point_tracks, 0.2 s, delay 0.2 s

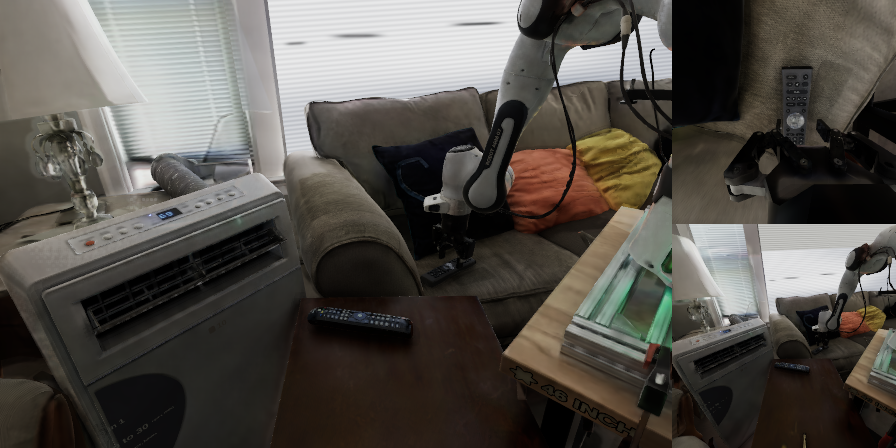R 346 112 1129, 6 90 44, 54 34 -77, 66. Camera 524, -6 -90 -44
0: (453.9, 225.6, 1.076)
1: (440.0, 255.4, 1.162)
2: (461.9, 267.3, 1.096)

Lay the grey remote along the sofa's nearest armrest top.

0: (452.1, 232.1, 1.088)
1: (438.4, 260.9, 1.175)
2: (459.9, 273.2, 1.108)
